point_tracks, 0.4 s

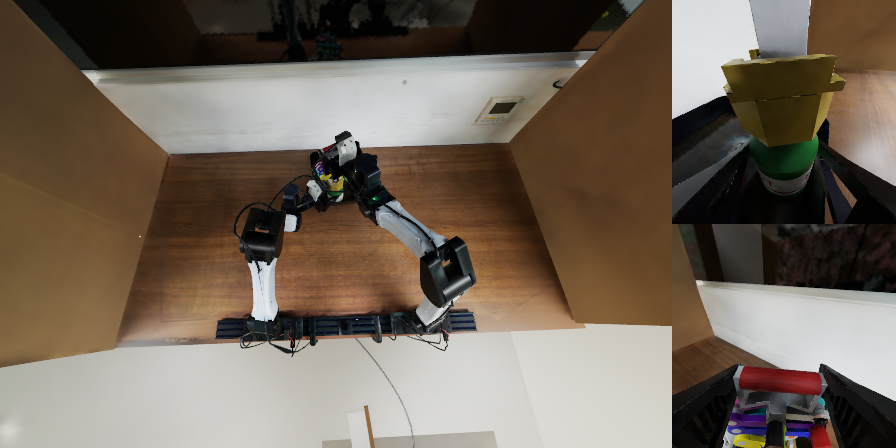R -13 -235 728, -50 -78 39, 86 -48 13, 78. L -17 -132 954, 83 -42 35, 53 79 -31, 66. Camera 910, -1 -37 -93
0: (352.1, 174.7, 0.681)
1: (317.8, 154.6, 0.722)
2: (345.4, 140.6, 0.735)
10: (305.7, 203.0, 0.912)
11: (337.6, 199.3, 0.941)
12: (326.4, 183.4, 0.967)

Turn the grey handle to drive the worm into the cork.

0: (340.1, 182.2, 0.674)
1: (324.6, 151.9, 0.726)
2: (342.8, 149.5, 0.729)
10: (305.7, 202.9, 0.912)
11: (334.9, 195.5, 0.947)
12: (329.0, 187.1, 0.961)
